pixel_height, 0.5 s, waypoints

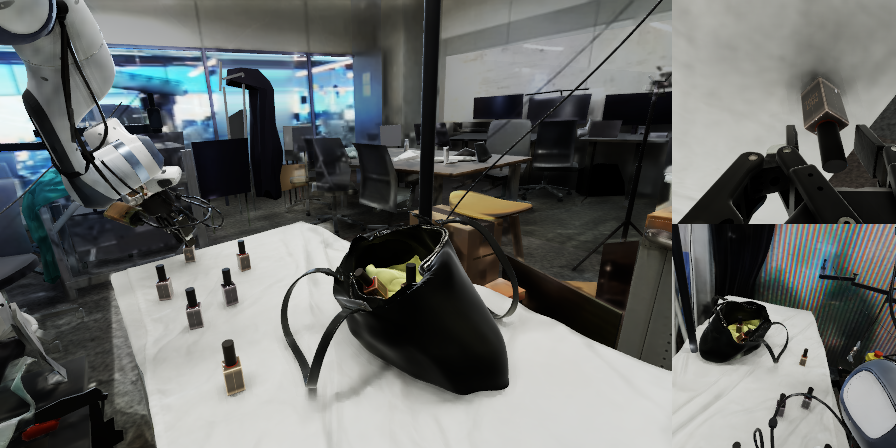R -426 325 869, 24 92 32, -80 0 60, 46. Camera 389, -1 32 95, 100 5 0

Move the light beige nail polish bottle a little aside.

R186240065501501500480
